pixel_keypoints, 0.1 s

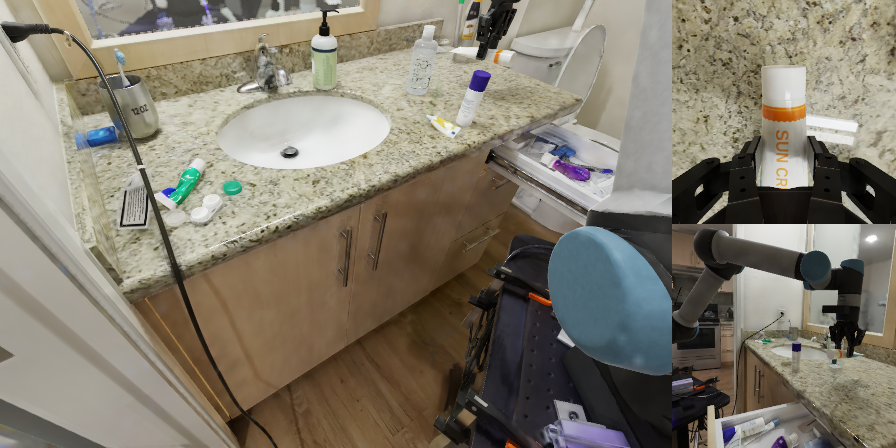R 385 -443 830, -3 71 70, -74 46 -49, 39. Camera 377, 3 -70 -71

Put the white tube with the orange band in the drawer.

R670152493654235483649238506
